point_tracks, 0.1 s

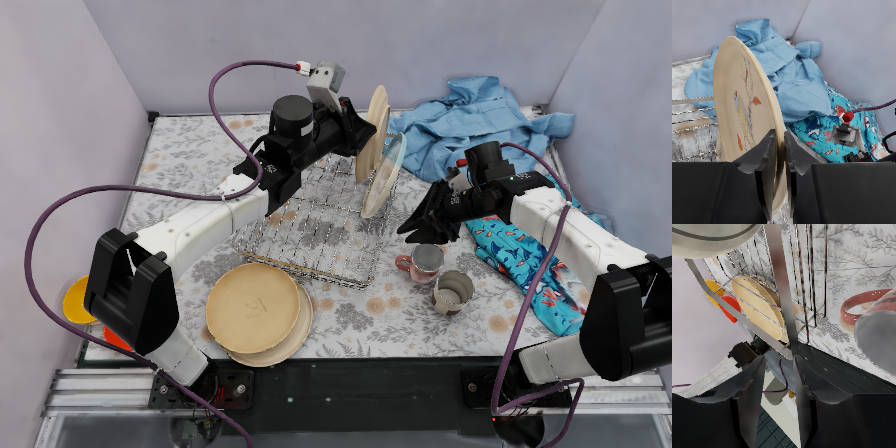R 141 15 793, -68 19 70, 62 66 43, 24. L 61 -182 747, 69 -57 46, 69 30 -66, 7. Camera 849, -2 -51 -86
0: (462.9, 219.3, 0.708)
1: (401.5, 224.2, 0.783)
2: (413.7, 238.7, 0.802)
10: (323.3, 157.8, 0.692)
11: (374.0, 127.1, 0.738)
12: (363.4, 125.1, 0.756)

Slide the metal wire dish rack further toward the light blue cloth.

0: (462.9, 219.3, 0.708)
1: (401.5, 224.1, 0.783)
2: (413.8, 238.7, 0.802)
10: (322.1, 160.6, 0.700)
11: (371.3, 131.4, 0.750)
12: (363.5, 129.9, 0.764)
